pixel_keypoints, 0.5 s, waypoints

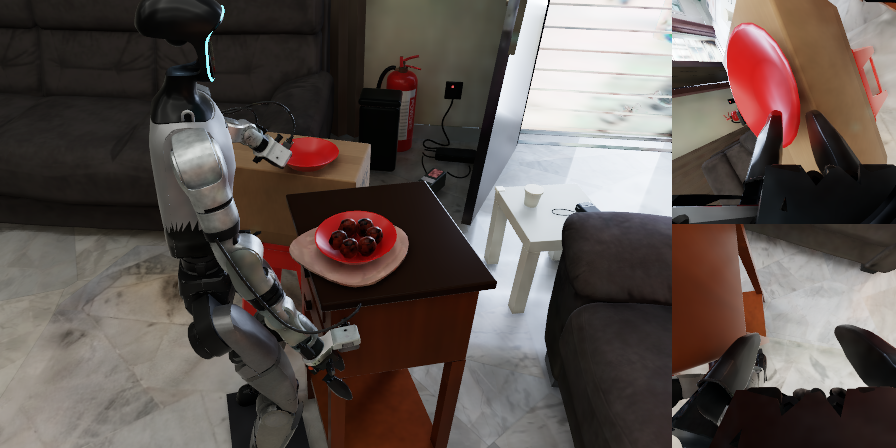R 16 321 1123, 57 70 43, 13 43 -89, 78. L -142 -175 1506, 51 31 80, -54 84 1, 24. Camera 1509, 0 -80 -60

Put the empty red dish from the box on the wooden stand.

L423381502448413502451403502
